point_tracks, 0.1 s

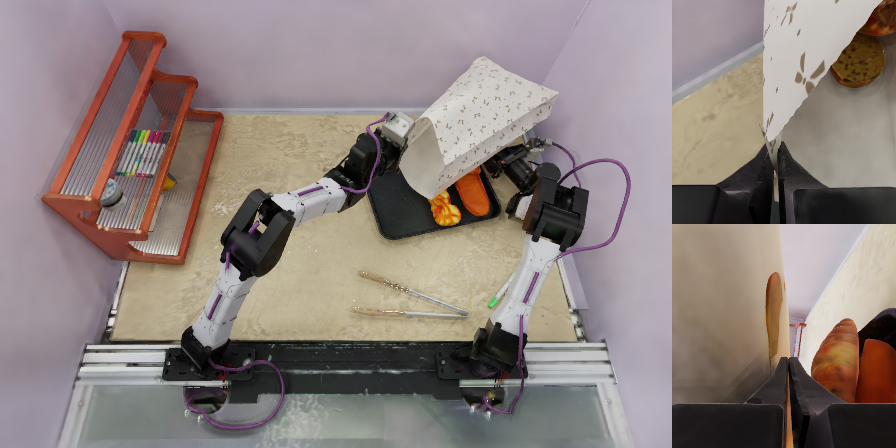R 392 -208 1110, -53 -78 32, 3 36 93, 0. L 171 -198 1021, 65 -59 47, 75 58 -31, 4. Camera 977, 0 -47 -88
0: (509.9, 180.4, 1.072)
1: (481.5, 145.3, 1.101)
2: (479.3, 149.2, 1.119)
10: (375.1, 170.2, 0.964)
11: (408.3, 147.3, 1.017)
12: (400.6, 142.3, 1.024)

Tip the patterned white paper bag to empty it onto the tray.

0: (512.3, 173.5, 1.065)
1: (484.4, 137.1, 1.084)
2: (482.7, 140.1, 1.103)
10: (372.2, 171.6, 1.001)
11: (408.6, 146.9, 1.033)
12: (402.8, 142.3, 1.040)
